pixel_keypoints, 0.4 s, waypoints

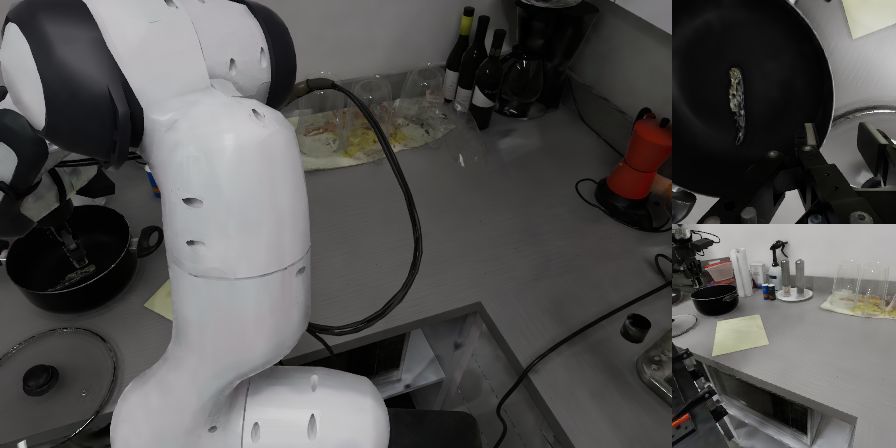R -480 57 899, -3 65 76, 66 58 -47, 35. Camera 874, 0 -69 -73

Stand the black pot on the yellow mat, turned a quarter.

R241533575257575568270605566
